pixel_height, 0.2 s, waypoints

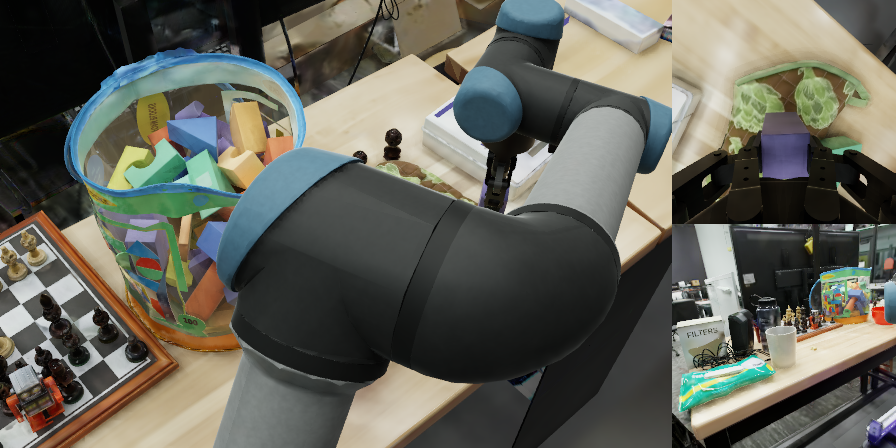R 229 776 712, 0 100 -7, -25 -7 -96, 31. Camera 892, 0 76 65, 100 0 0

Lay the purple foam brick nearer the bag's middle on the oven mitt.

R492203105500500500469
